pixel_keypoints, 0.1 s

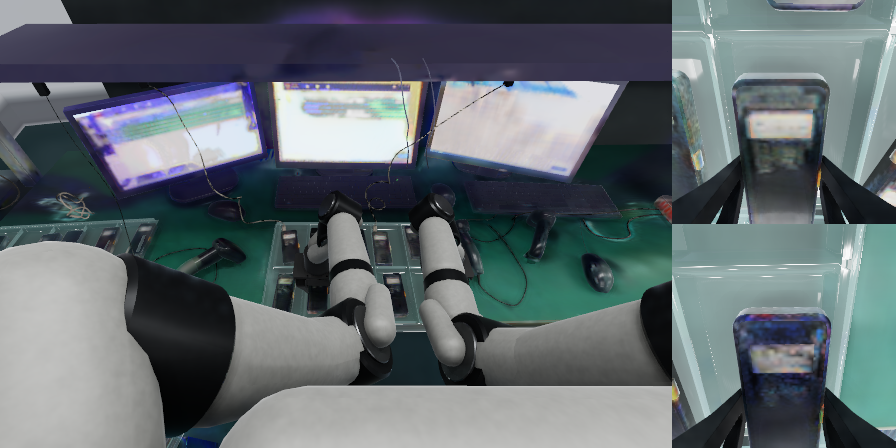R 238 150 774, 2 70 71, 100 -1 -1, 45. L -42 151 774, -3 70 71, 100 2 2, 45. Base. Camera 695, 0 -70 -72

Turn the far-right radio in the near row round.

R609551509592600507601599508 L486551507491599506483599508 B500500500
